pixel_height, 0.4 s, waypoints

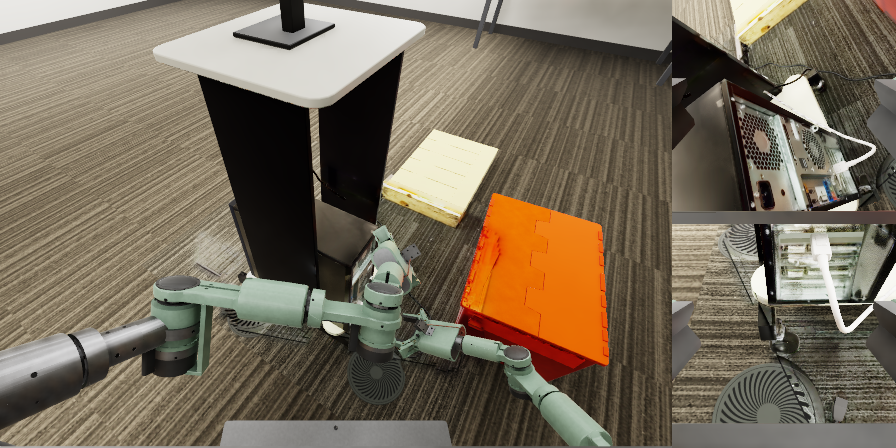R 186 919 431, -68 57 46, 56 0 83, 75. L 154 622 488, 25 64 73, 52 55 -66, 75. Base. Camera 1256, 0 73 68, 100 0 0

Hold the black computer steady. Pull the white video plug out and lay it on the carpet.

R397329337500500500500 L398253635 B520502506
